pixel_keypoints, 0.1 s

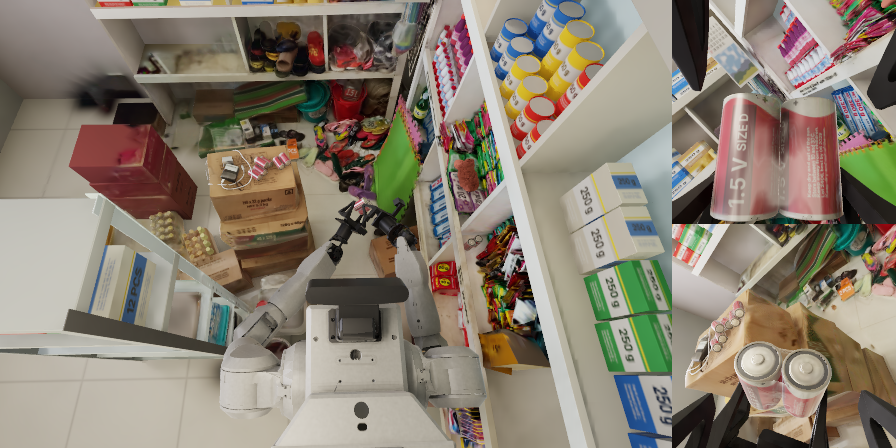R 140 -57 1351, -49 -56 66, 66 26 71, 88. L 93 -66 1396, 51 -84 17, 68 52 52, 66. Camera 1358, 1 -39 -92

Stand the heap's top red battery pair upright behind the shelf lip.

R552501507525468502542480509 L508513500529483497517468503
